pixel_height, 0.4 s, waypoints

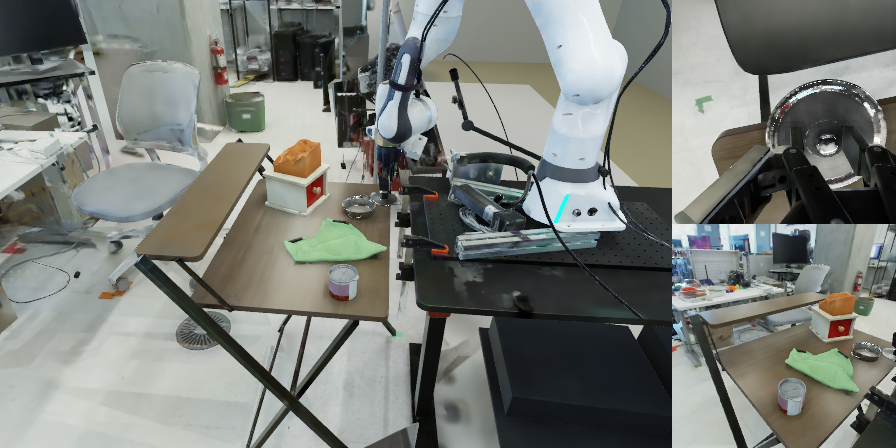R 159 656 1233, 2 100 1, -30 2 -95, 37. Camera 675, 0 53 85, 100 0 0

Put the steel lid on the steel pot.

R386193020498501502501
